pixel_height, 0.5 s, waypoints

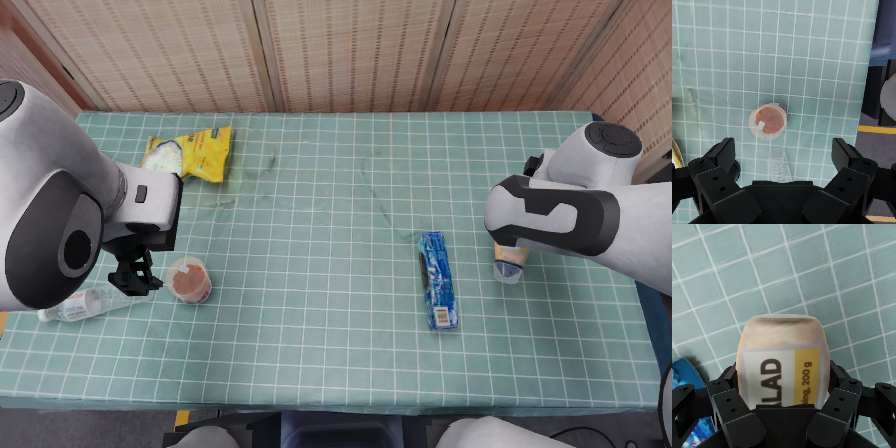R 351 755 289, 2 100 -2, 94 -2 -34, 70. L -276 554 185, -1 100 -2, 3 -2 -100, 85. Camera 850, -2 92 39, 100 2 0

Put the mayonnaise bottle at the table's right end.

R552252081502464502460 L160254297
